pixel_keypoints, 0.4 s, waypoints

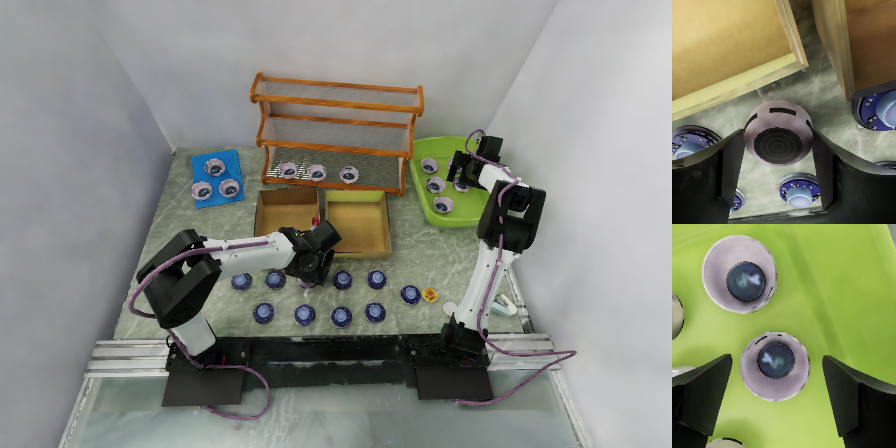R 451 -153 1067, 19 -19 96, 96 26 -14, 87. L -80 150 880, 5 23 97, 95 29 -12, 64. Camera 854, 2 -53 -85

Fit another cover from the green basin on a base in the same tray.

R636438500618432497638439503 L466574497481587498459576494
